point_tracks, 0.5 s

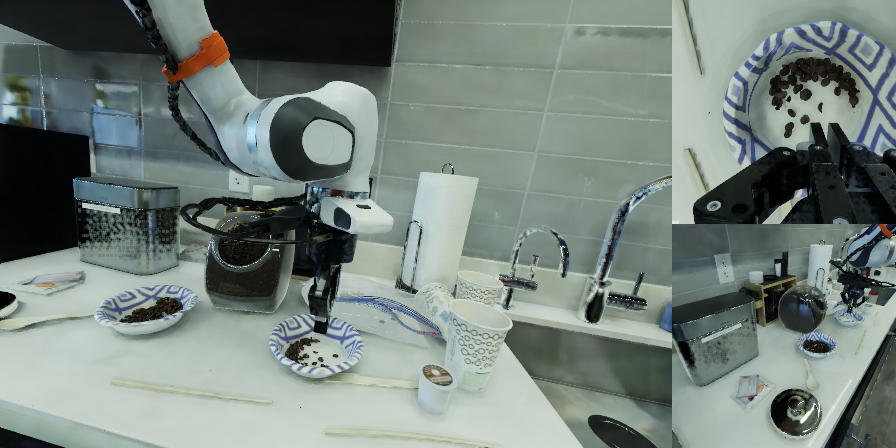R -22 159 428, -12 97 20, 18 -18 97, 10. Camera 301, 11 -98 -18
0: (330.9, 252.2, 0.404)
1: (319.9, 328.4, 0.414)
2: (324.1, 318.4, 0.443)

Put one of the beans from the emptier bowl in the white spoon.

0: (332.7, 261.4, 0.392)
1: (315.9, 340.4, 0.399)
2: (332.0, 329.4, 0.431)
